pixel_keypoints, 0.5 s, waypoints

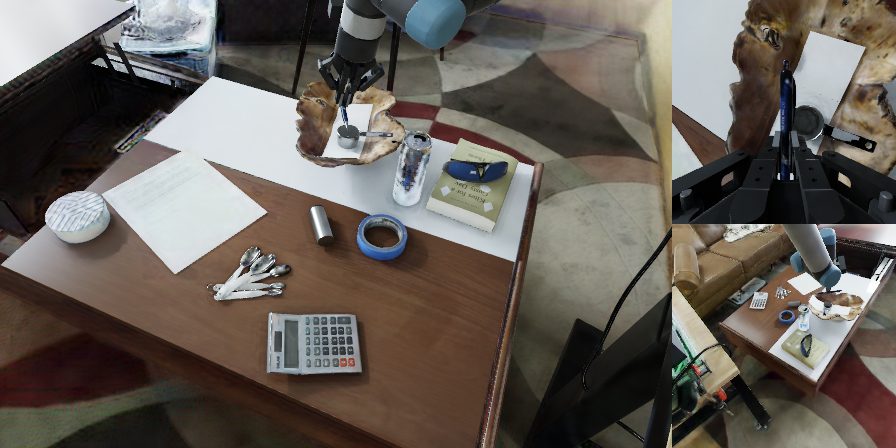R 16 -252 892, -18 54 82, 97 -2 23, 7. Camera 691, 3 -65 -76

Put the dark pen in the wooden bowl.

R511237587494304581503308576
